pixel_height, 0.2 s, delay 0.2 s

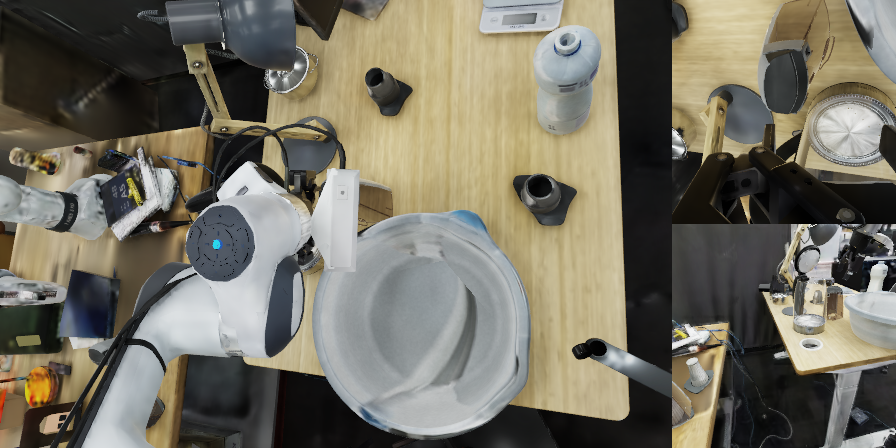R -346 639 169, -21 93 31, -17 27 -95, 78. Camera 869, -42 88 20, 90 43 0

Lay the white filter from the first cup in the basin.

R283259252497500501501
